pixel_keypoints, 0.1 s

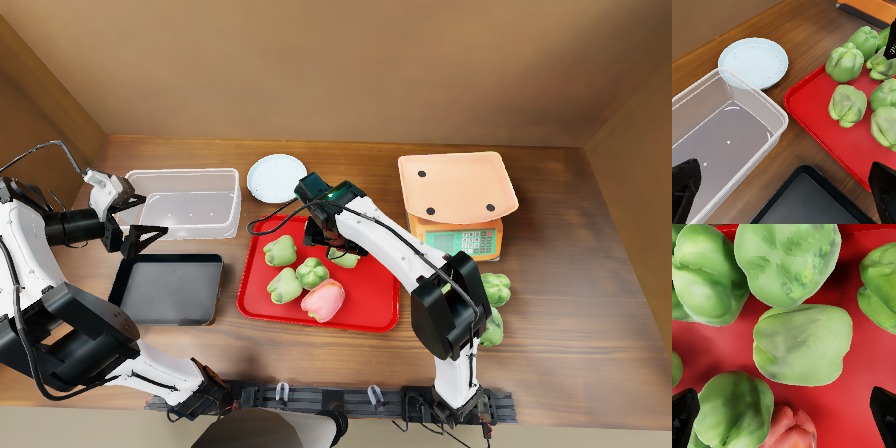R 6 47 793, 4 31 95, 98 18 -10, 95. L -375 -18 664, 61 -18 77, 67 64 -38, 96. Camera 845, 0 -48 -88

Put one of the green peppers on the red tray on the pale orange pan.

R508523536486533532534547531 L243503500330516498302460501
